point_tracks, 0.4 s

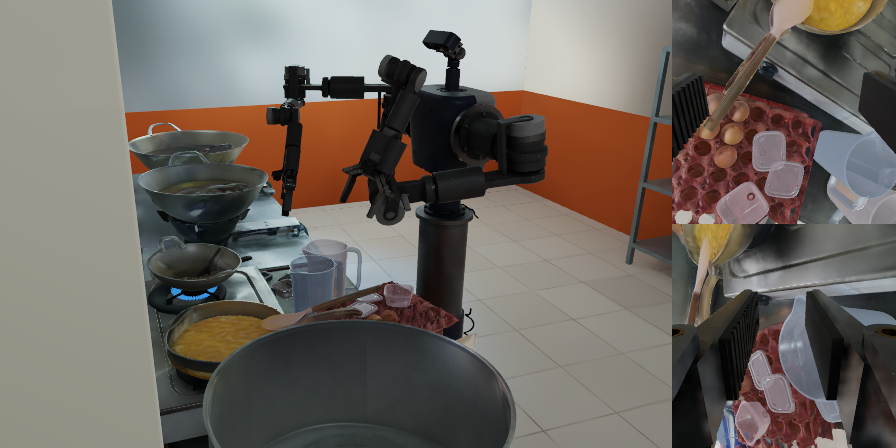R -146 -44 1824, -6 89 -45, -24 42 87, 26. L 46 -33 1473, -42 89 16, -75 -44 49, 75. Camera 950, 0 -94 -34
0: (290.1, 174.2, 1.877)
1: (287.8, 205.6, 1.804)
2: (285.2, 212.5, 1.844)
10: (377.1, 164.4, 1.454)
11: (340.3, 201.6, 1.497)
12: (370.8, 218.9, 1.450)

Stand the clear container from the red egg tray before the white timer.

0: (291.8, 158.3, 1.840)
1: (289.6, 189.6, 1.765)
2: (286.7, 197.2, 1.807)
10: (377.1, 164.4, 1.454)
11: (340.3, 201.6, 1.497)
12: (370.9, 218.9, 1.451)
